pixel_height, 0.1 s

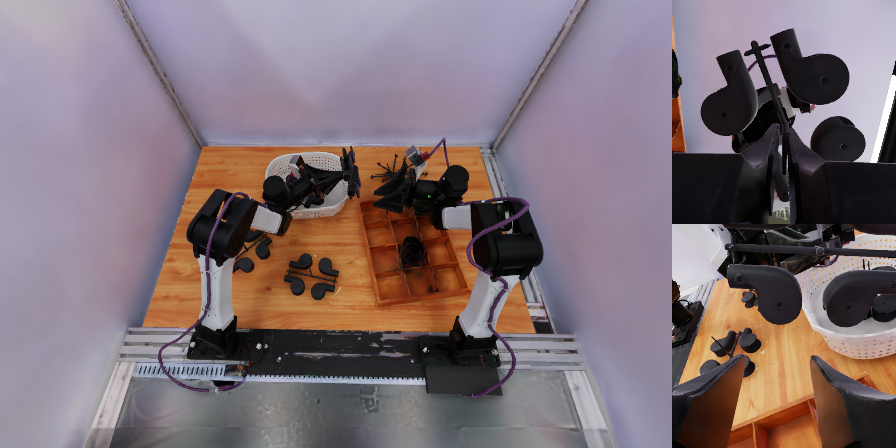R 107 670 483, -99 -4 11, 9 35 93, 54. L -3 647 546, 82 -19 54, -27 -96 7, 3. Camera 853, -2 86 51, 100 2 0

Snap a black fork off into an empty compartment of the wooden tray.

R378197182499499500499 L339175211502498497497
